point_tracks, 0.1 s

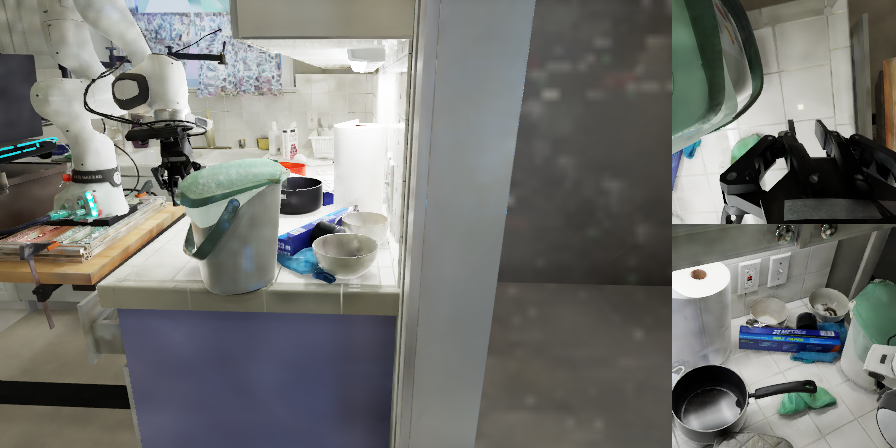R -378 -56 1026, 9 99 12, -98 6 21, 28. Camera 396, 0 -95 -32
0: (176.1, 152.1, 1.011)
1: (191.5, 200.6, 1.021)
2: (173.9, 202.0, 1.031)

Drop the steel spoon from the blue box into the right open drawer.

0: (206.4, 145.9, 1.057)
1: (223.6, 190.6, 1.052)
2: (207.9, 194.3, 1.068)
